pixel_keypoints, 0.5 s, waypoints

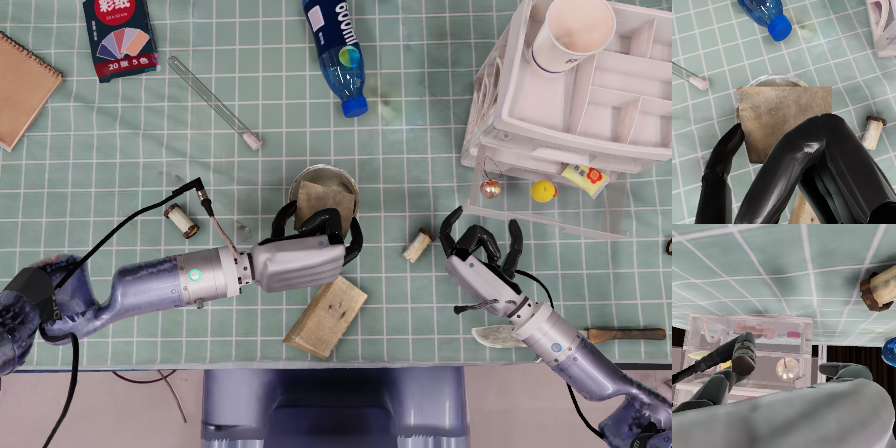R 216 -9 717, 27 -80 54, -96 -24 12, 66, tips -1 85 132, -11 139 147, -13 78 80, -33 85 79, -50 86 72. L -18 -13 663, 17 -45 87, 96 27 -5, 73, tips 19 82 134, 34 143 146, 29 86 80, 43 86 70, 61 88 61. Camera 801, -2 -11 -99

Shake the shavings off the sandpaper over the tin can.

R640599500664496504636486496t500499501i500500500 L483630569516635579468587580t500499501i500500500
